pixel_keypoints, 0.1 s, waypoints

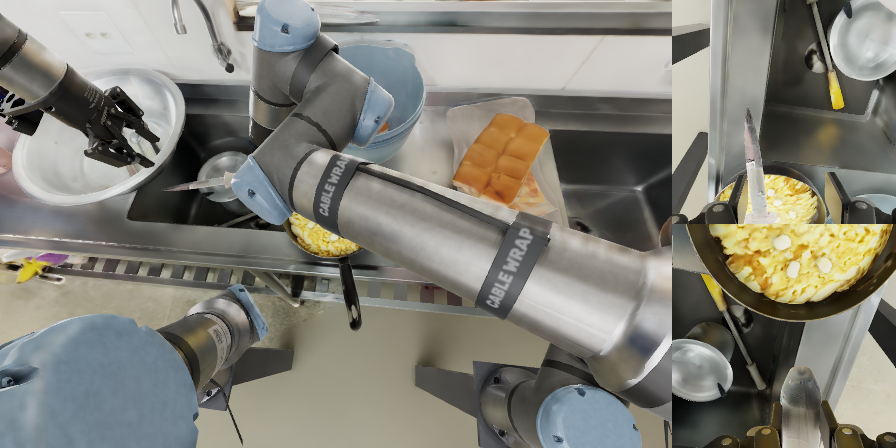R -144 -107 613, -29 41 87, 10 91 -40, 28. L -355 -139 566, 31 36 88, -6 -92 39, 55. Camera 763, -6 -40 -91

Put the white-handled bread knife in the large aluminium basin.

R388359517391412505391424523 L286342532347382524342425529
